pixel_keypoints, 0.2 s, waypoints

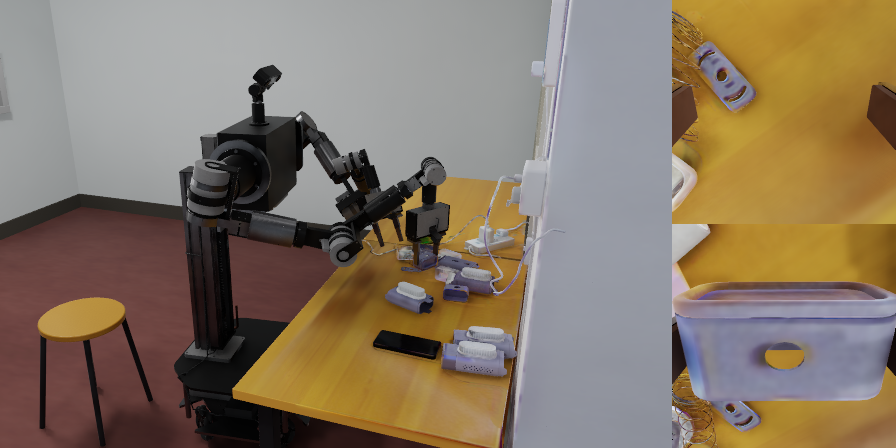R 280 105 1859, 1 94 34, -81 21 -55, 73. L 183 54 1982, 29 95 -8, -81 20 -55, 74. Base. Camera 839, 0 -94 -34

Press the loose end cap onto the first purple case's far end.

R591496500595547494583553506 L544473500544529500565520500 B500490504
